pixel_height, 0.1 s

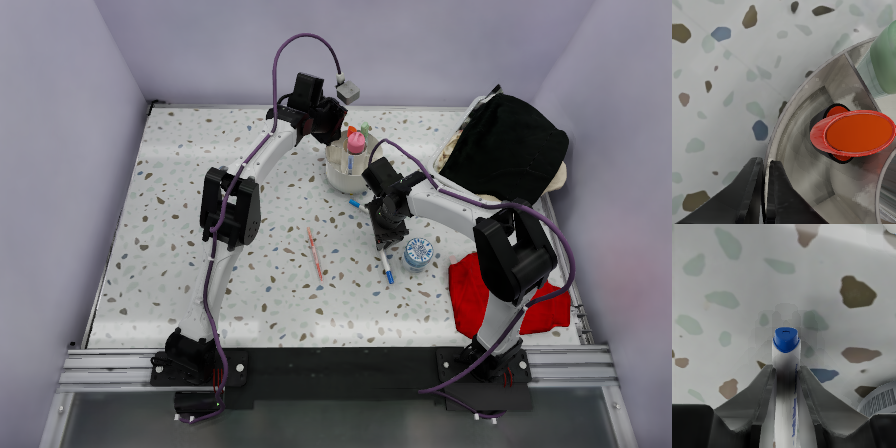R 134 914 436, -13 98 16, 97 9 23, 12. L 26 850 723, 60 61 52, 65 0 -76, 3. Camera 945, 2 88 47, 100 -3 0

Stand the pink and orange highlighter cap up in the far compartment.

R361249034500473499488 L336134095500500500497
